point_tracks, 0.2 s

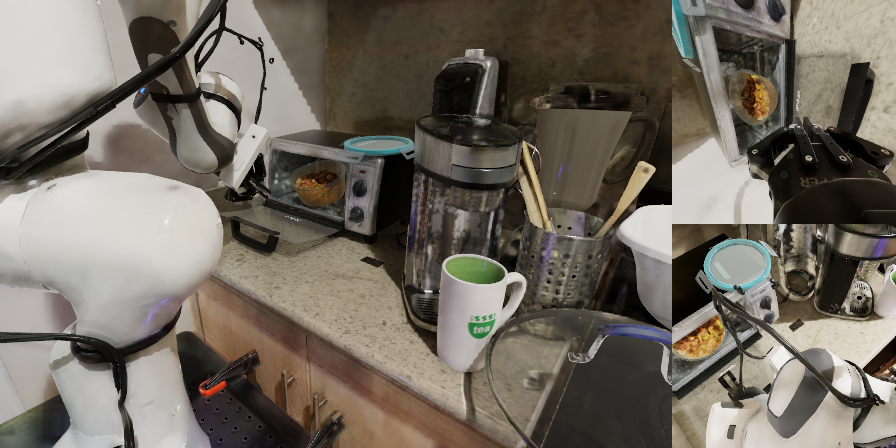R -174 -75 914, 44 43 78, -45 86 -22, 11. Camera 410, -1 -92 -39
0: (230.9, 165.2, 0.820)
1: (266.9, 187.4, 0.918)
2: (260.7, 198.1, 0.911)

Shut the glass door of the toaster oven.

0: (209.8, 180.2, 0.783)
1: (252.6, 196.1, 0.880)
2: (248.2, 206.0, 0.878)
